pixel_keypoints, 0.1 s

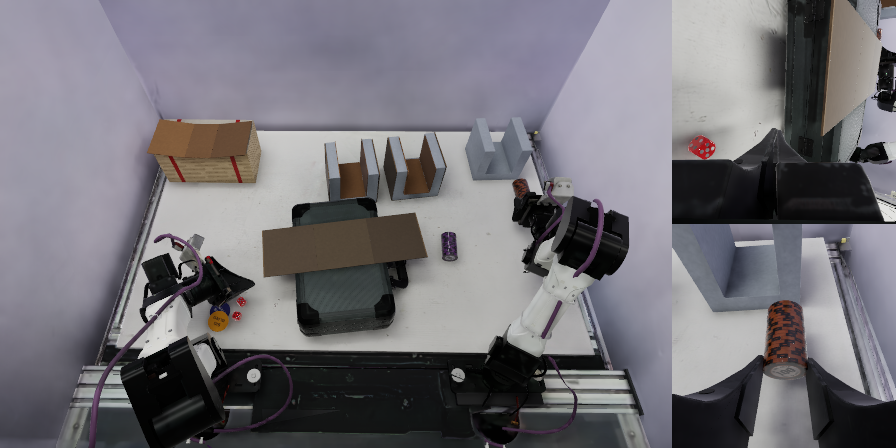R 507 -63 1092, 4 -75 66, 100 6 0, 39. L -206 135 954, 61 -29 74, 55 -52 -65, 0. Camera 949, -2 -54 -84

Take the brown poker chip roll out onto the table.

R698524515676471510694471510 L369620500
